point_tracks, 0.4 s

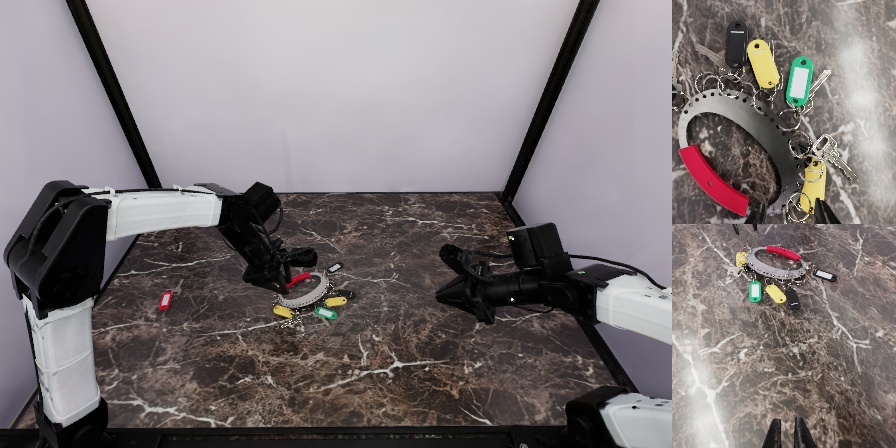R 208 139 652, -74 23 63, 42 -58 70, 10. L -113 134 739, 45 72 52, -15 64 -76, 26. Camera 656, 0 -76 -65
0: (508.8, 288.9, 0.576)
1: (441.6, 301.3, 0.642)
2: (444.5, 290.2, 0.662)
10: (252.9, 247.4, 0.677)
11: (281.8, 293.1, 0.722)
12: (287.3, 276.8, 0.756)

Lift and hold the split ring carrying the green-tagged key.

0: (508.8, 288.8, 0.576)
1: (441.7, 301.1, 0.642)
2: (444.5, 290.3, 0.662)
10: (252.2, 252.9, 0.637)
11: (280.1, 292.5, 0.706)
12: (286.4, 281.7, 0.721)
